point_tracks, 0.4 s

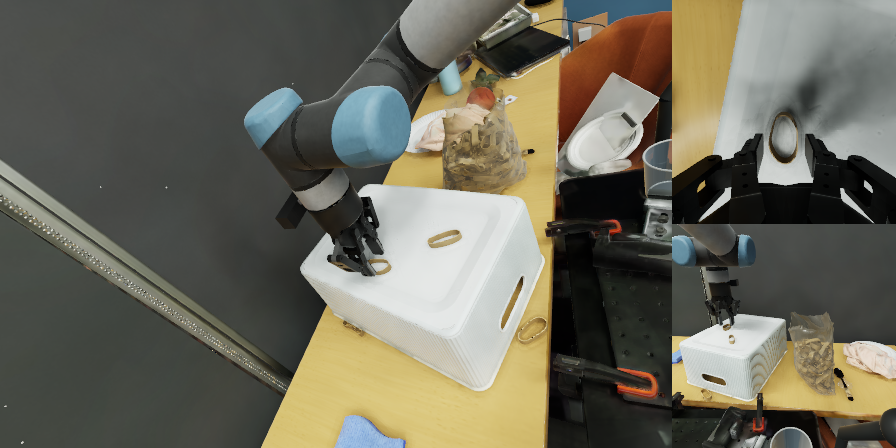R 60 58 561, 48 66 58, 38 -75 54, 38. Camera 577, -48 -67 -57
0: (338.0, 209.5, 0.492)
1: (365.6, 271.5, 0.546)
2: (376.4, 244.4, 0.577)

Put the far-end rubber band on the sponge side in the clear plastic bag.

0: (341.3, 214.2, 0.498)
1: (368.1, 275.0, 0.552)
2: (378.8, 248.1, 0.583)
